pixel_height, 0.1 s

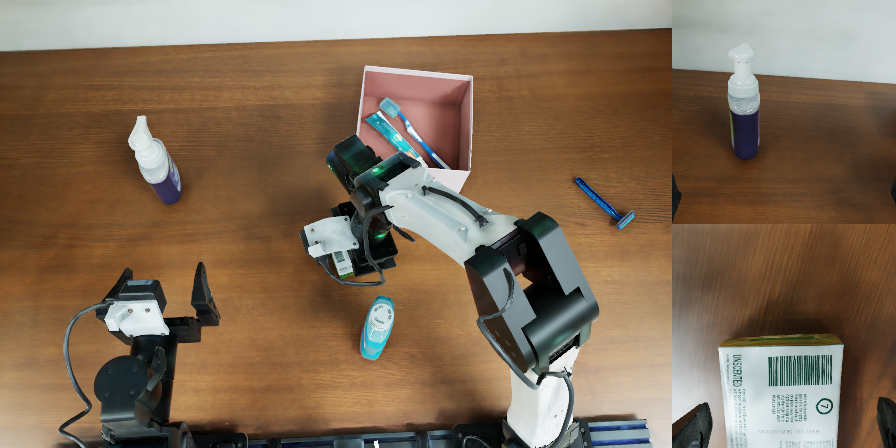R 36 878 294, -18 98 -6, -33 -1 94, 79. L -230 736 213, -3 14 99, 99 -9 4, 98. Camera 910, 0 93 36, 100 0 0

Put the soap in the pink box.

R359254024499502497501 L165273175
